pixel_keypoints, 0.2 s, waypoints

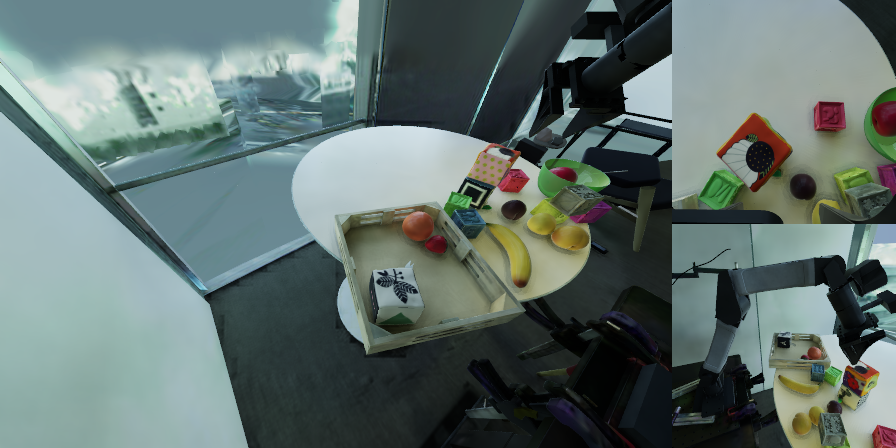R 458 -194 448, 5 15 99, 100 6 -6, 66. Camera 423, 0 -69 -72

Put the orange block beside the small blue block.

R788299550696356541741358536
